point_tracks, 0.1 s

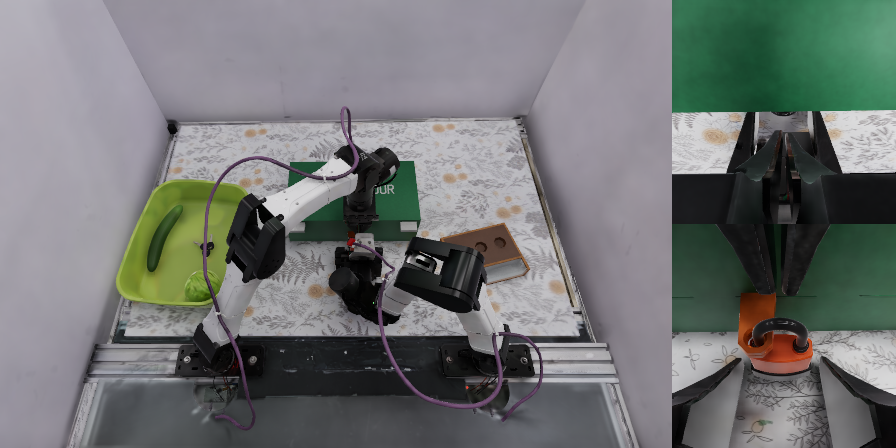R 58 72 1064, 2 -73 69, 100 0 -3, 60. L 55 13 995, 3 36 93, 100 -1 -3, 4. Camera 972, -3 -51 -86
0: (359.0, 289.8, 0.982)
1: (342.9, 251.5, 1.066)
2: (373.5, 251.5, 1.063)
10: (359.7, 209.9, 0.883)
11: (363.4, 229.3, 0.995)
12: (353.5, 229.3, 0.996)

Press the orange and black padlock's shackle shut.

0: (358.9, 290.4, 0.981)
1: (342.7, 252.1, 1.065)
2: (373.2, 252.0, 1.063)
10: (358.7, 209.4, 0.881)
11: (362.6, 228.9, 0.993)
12: (352.8, 229.0, 0.993)
